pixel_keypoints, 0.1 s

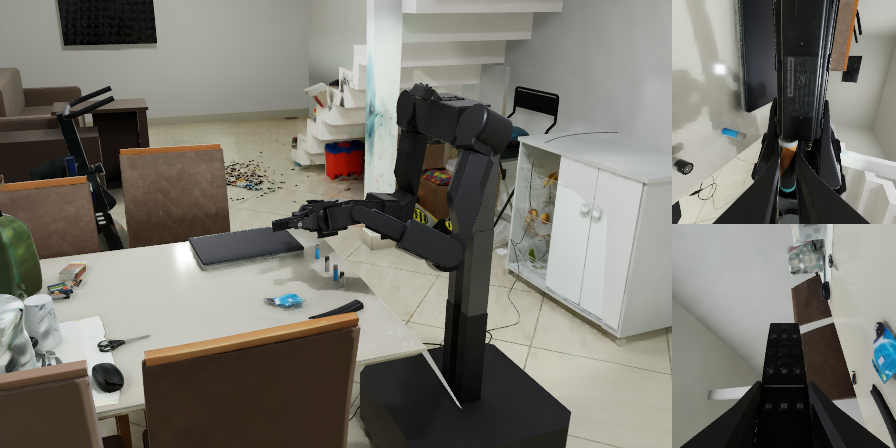R -112 -9 1890, -62 19 -76, 11 98 16, 35. L -71 -7 1877, -47 7 88, -18 -98 -1, 12. Camera 813, 0 -94 -34

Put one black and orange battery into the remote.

R488486500463491501464502498 L494492504477491505477500505
